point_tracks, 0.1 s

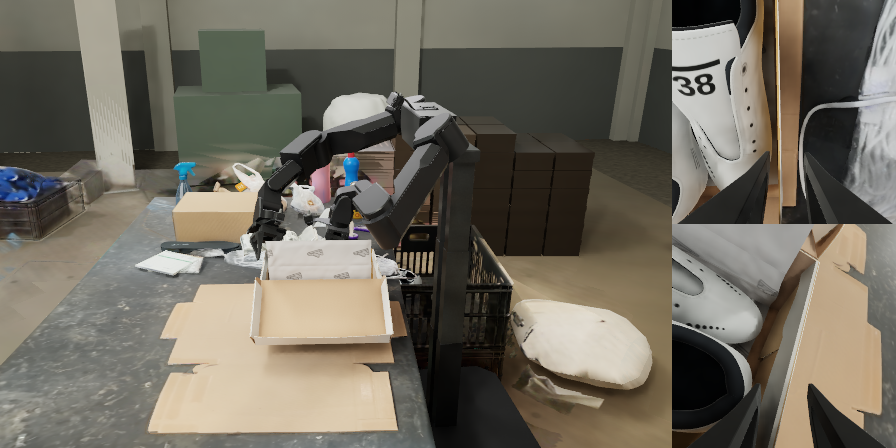R -205 96 1730, -2 88 -47, -88 -24 -40, 34. L -12 83 1797, -22 91 35, 0 -36 93, 26. Camera 811, 0 -94 -34
0: (267.8, 220.9, 1.787)
1: (273.3, 259.5, 1.741)
2: (255.8, 255.4, 1.719)
10: (341.0, 214.9, 1.756)
11: (332.1, 248.7, 1.819)
12: (332.0, 254.8, 1.776)

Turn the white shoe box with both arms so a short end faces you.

0: (268.7, 221.0, 1.788)
1: (275.2, 259.8, 1.744)
2: (256.4, 255.6, 1.720)
10: (341.3, 215.4, 1.753)
11: (332.5, 249.2, 1.818)
12: (332.5, 255.7, 1.771)
